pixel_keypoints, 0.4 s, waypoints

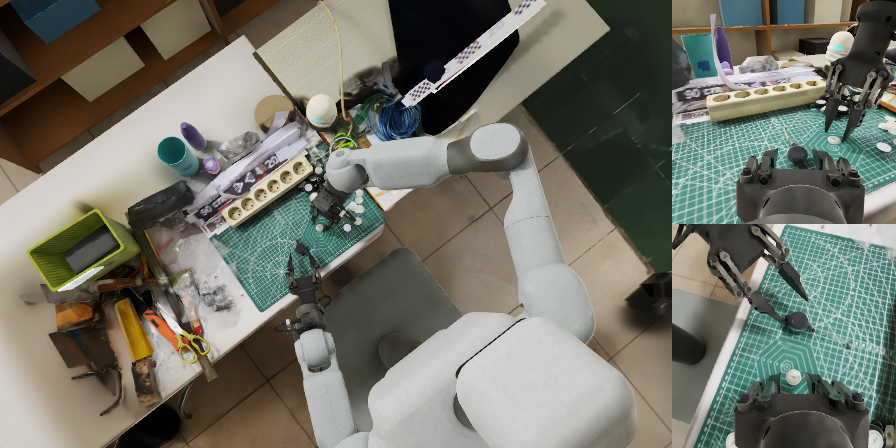R -46 7 1479, -22 45 87, -82 -57 9, 35. L -101 85 1455, -20 -81 56, 98 -21 3, 50. Camera 1481, 0 -15 -99

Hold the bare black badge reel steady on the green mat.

R493474504491511504477497503 L471593509474535508453542508
